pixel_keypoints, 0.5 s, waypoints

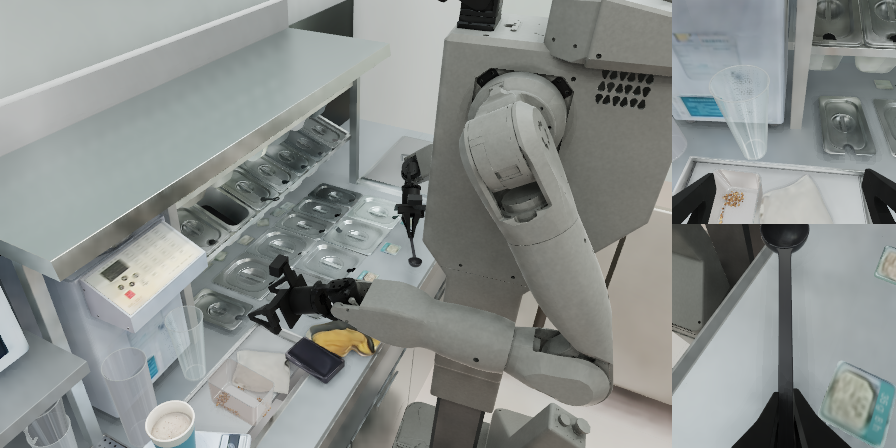R 234 33 1742, -3 97 -23, -100 -3 2, 9. L -157 170 1212, -84 11 53, 40 -52 75, 89. Camera 1061, 0 -83 -56

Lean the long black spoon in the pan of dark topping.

R562429440547483447542479445
